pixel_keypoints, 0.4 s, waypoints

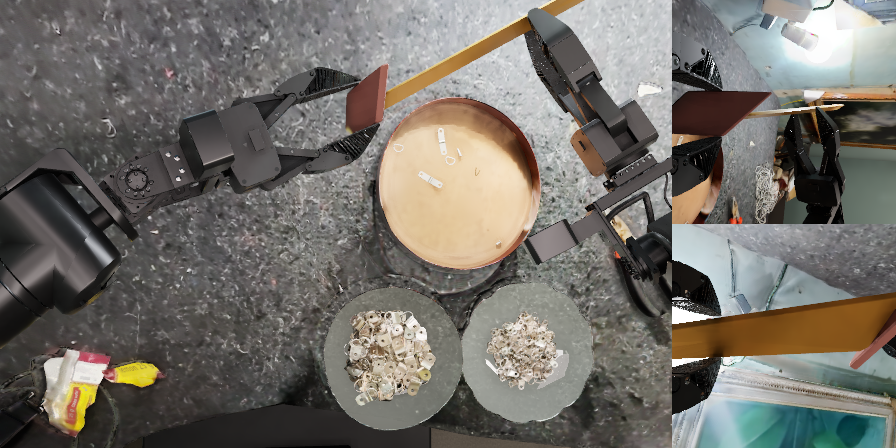R 202 -201 662, -50 -85 15, -21 -5 -98, 42. L 28 -128 705, 89 -37 28, 38 92 2, 46. Camera 873, 8 -4 -100

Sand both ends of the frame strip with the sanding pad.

R764350499697210469699200531 L423394531525352529517328530
